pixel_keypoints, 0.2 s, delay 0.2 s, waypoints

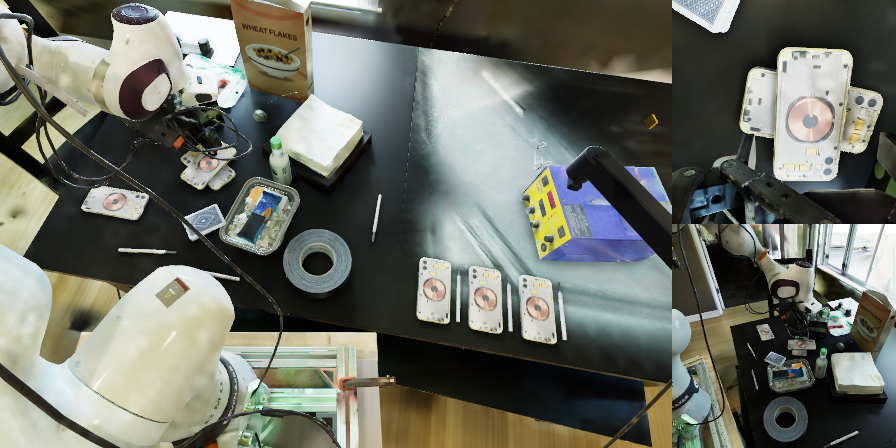R -336 -183 869, -6 44 90, -87 -46 16, 89. Camera 809, 4 -44 -90

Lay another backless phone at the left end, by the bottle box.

R354346562386408553353381556
